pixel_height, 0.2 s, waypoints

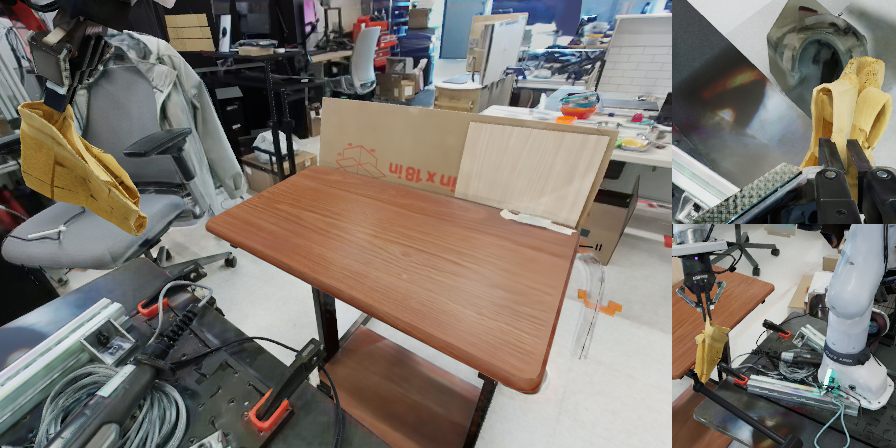R -351 66 431, -63 77 -11, -16 1 99, 9. Camera 332, -4 54 84, 100 7 0

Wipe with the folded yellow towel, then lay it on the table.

R102093266498473499491
